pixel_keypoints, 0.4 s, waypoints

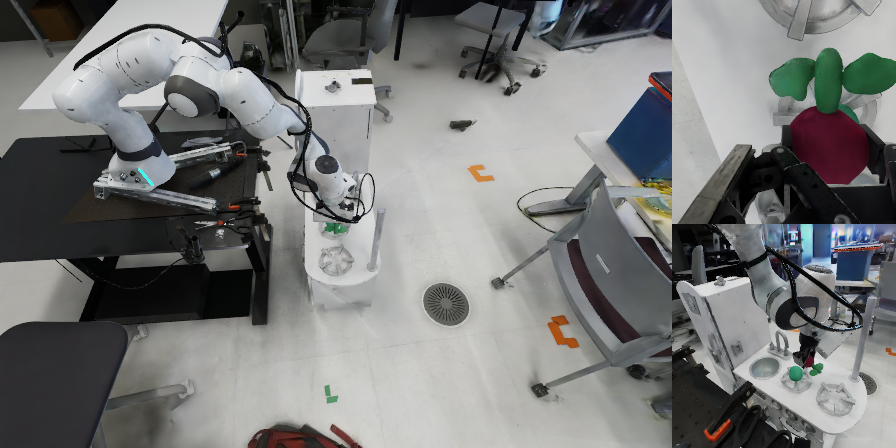R 5 -23 1278, 9 45 89, -99 -2 11, 54. Camera 1137, -1 -60 -80

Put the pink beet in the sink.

R492424569501447566494442568
